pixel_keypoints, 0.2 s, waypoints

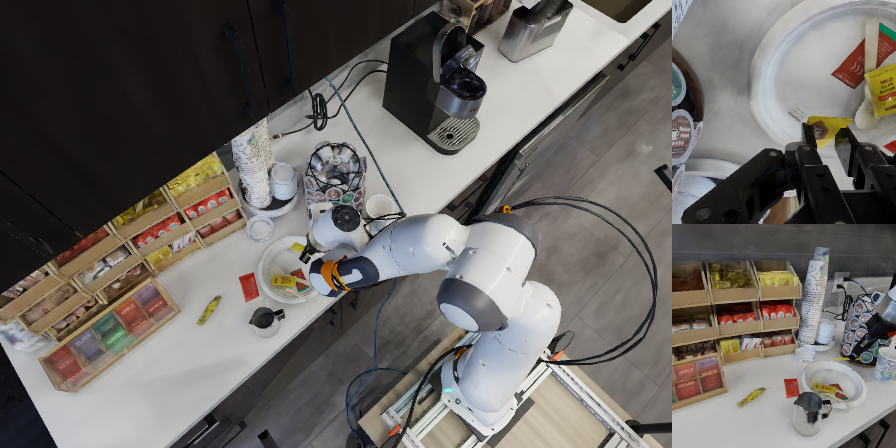R -82 75 1325, -30 26 92, -52 76 -39, 22. Camera 1344, 0 -44 -90

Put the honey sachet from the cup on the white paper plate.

R480539541471544534468553541
